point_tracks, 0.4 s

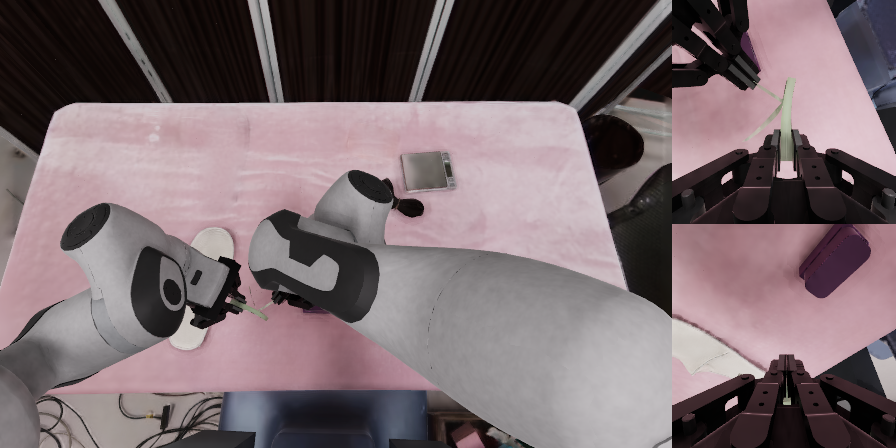R -106 136 743, -47 57 67, 58 78 -26, 1. L -187 148 728, 32 45 84, -35 88 -34, 10. Camera 854, 0 -36 -93
0: (306.5, 263.6, 0.662)
1: (277.3, 290.7, 0.745)
2: (283.4, 300.0, 0.740)
10: (195.7, 282.5, 0.627)
11: (232.2, 310.8, 0.723)
12: (239.1, 295.7, 0.733)

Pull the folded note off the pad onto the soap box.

0: (312.1, 262.5, 0.663)
1: (282.8, 290.2, 0.747)
2: (288.5, 298.8, 0.742)
10: (195.7, 282.5, 0.627)
11: (233.2, 308.3, 0.724)
12: (237.9, 298.1, 0.731)
